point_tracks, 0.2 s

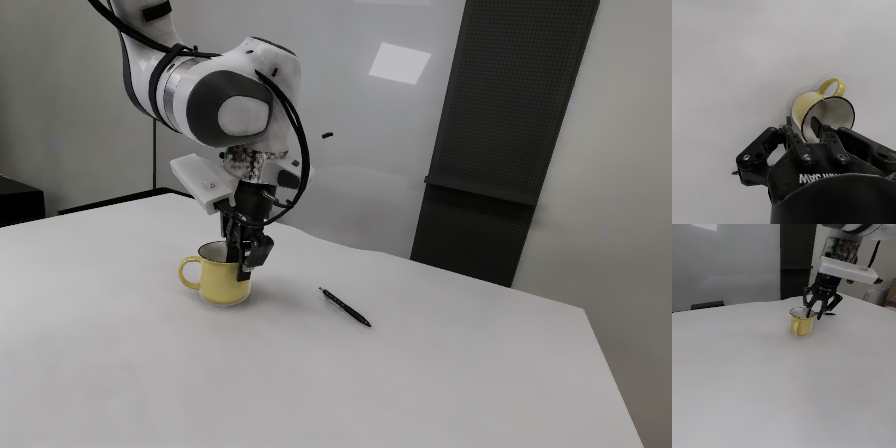R -163 72 637, -25 87 42, -60 -48 64, 41. Camera 360, 14 -94 -30
0: (248.8, 202.8, 0.586)
1: (246.1, 277.6, 0.617)
2: (230.4, 257.5, 0.656)

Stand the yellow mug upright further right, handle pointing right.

0: (248.8, 202.7, 0.586)
1: (240.6, 270.6, 0.630)
2: (235.4, 264.0, 0.643)
